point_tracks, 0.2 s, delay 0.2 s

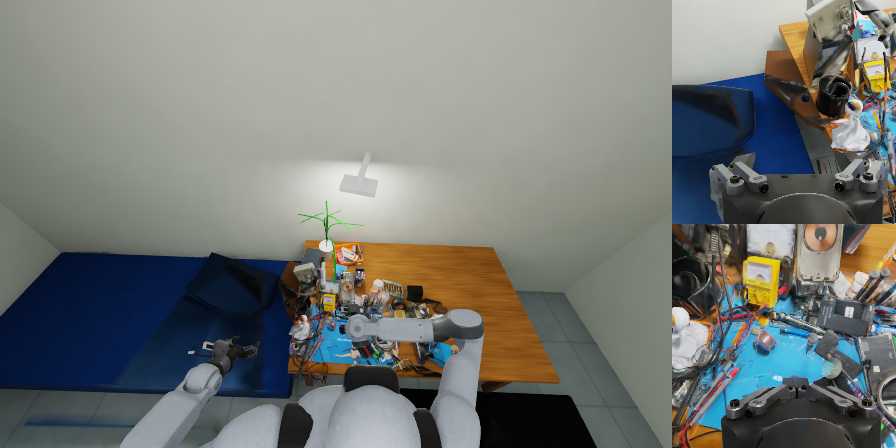R 50 482 1190, -9 37 92, 99 -8 13, 0. L -360 478 1073, 16 0 99, 97 20 -15, 90. Camera 1364, 3 -69 -72
0: (350.6, 328.7, 1.079)
1: (344.7, 328.9, 1.189)
2: (349.0, 328.3, 1.191)
10: (233.6, 353.3, 0.954)
11: (261.6, 342.7, 1.064)
12: (237.5, 335.5, 1.081)

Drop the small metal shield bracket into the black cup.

0: (348.0, 327.7, 1.094)
1: (336.1, 331.0, 1.192)
2: (346.8, 328.1, 1.208)
10: (233.6, 353.3, 0.954)
11: (261.7, 342.7, 1.064)
12: (237.5, 335.5, 1.081)
